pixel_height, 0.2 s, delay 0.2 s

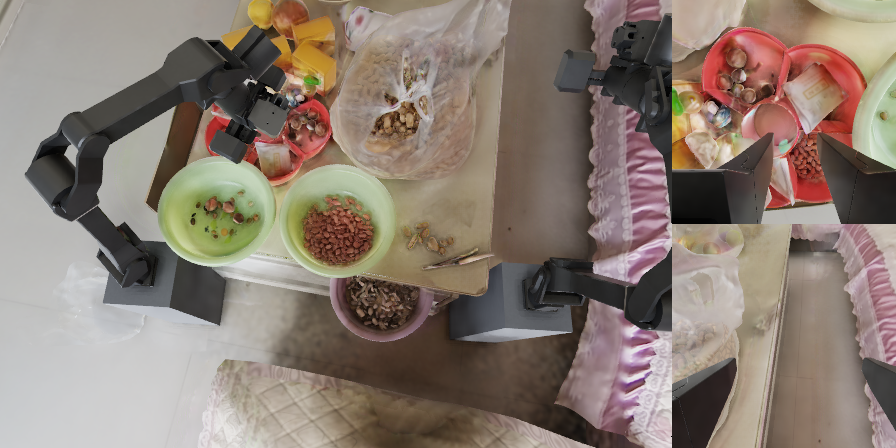R 463 638 495, 6 62 78, 100 1 -8, 86. L -137 770 449, 19 97 17, -47 24 -85, 30. Camera 1386, 1 95 30, 100 -1 0

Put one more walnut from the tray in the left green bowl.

R599064748500500500500 L284122567512498493499
